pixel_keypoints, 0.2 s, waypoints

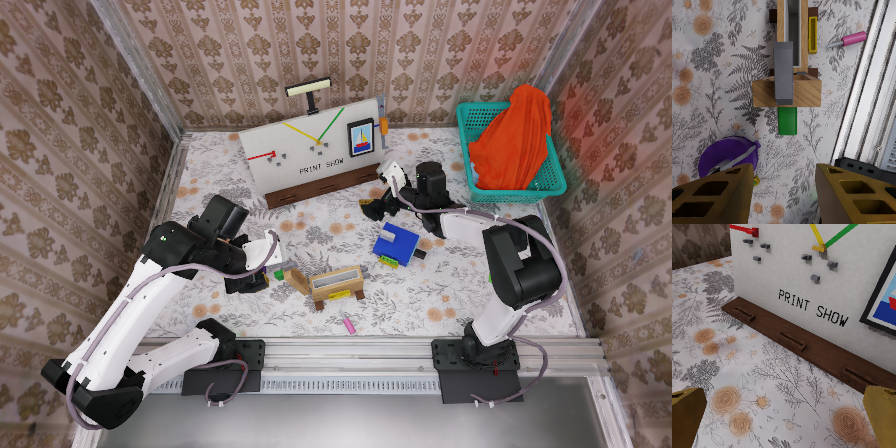R 96 -90 974, -75 -26 61, 57 -73 39, 91. L -156 100 778, 40 30 87, 27 87 -42, 34. Camera 949, -3 -49 -87

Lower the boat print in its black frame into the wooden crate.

R570443511521437519552401512 L389552498430590497424550500
